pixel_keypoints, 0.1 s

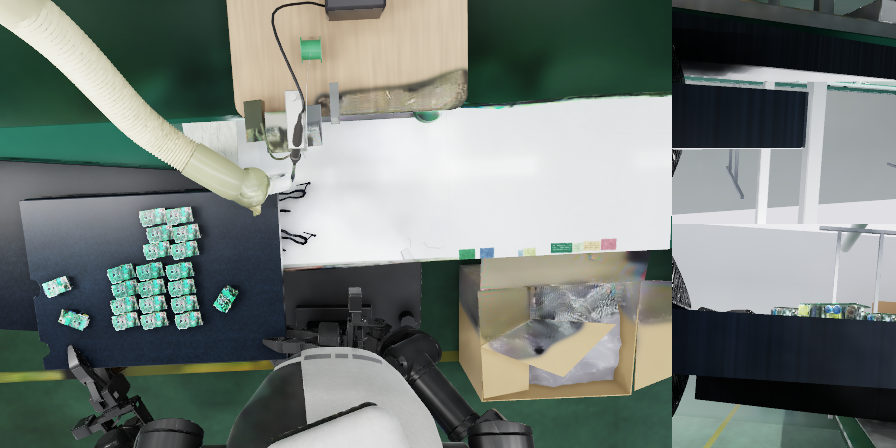R -155 263 1167, -100 -5 -1, 0 -25 97, 29. L -600 282 1168, -47 -86 -21, -1 25 -97, 29. Camera 1176, 0 16 -99

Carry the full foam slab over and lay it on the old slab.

R477677499425677511426671487 L264742498230686510234680486
